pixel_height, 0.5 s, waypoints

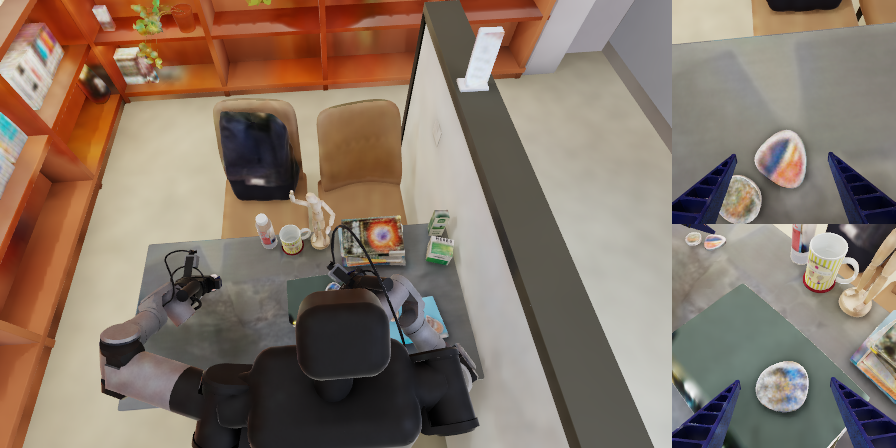R -22 1151 436, -58 71 41, 58 0 81, 83. L -490 1274 520, 0 77 64, 100 0 -1, 85. Camera 1336, -1 86 50, 100 2 0

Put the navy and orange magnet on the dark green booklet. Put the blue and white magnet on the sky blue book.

R335291146507480512499 L210283010500500500463
